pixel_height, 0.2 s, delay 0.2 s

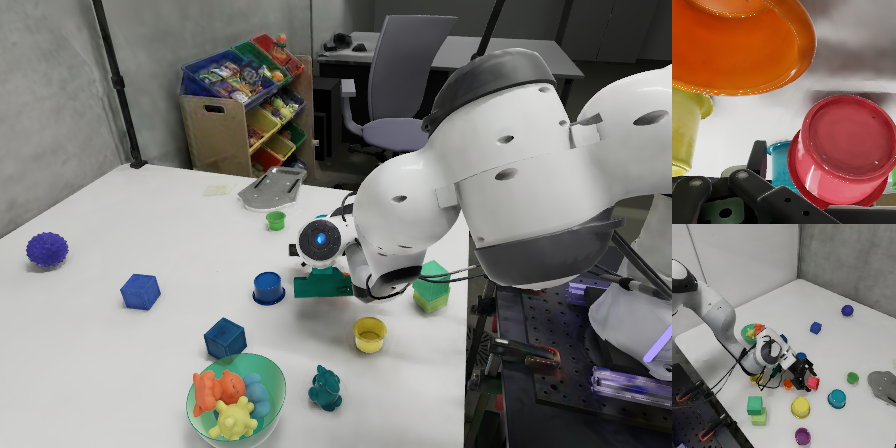R -36 624 816, -3 65 76, -100 0 -3, 88. Camera 659, 0 55 83, 100 0 0

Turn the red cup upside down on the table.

R319254026501499500448
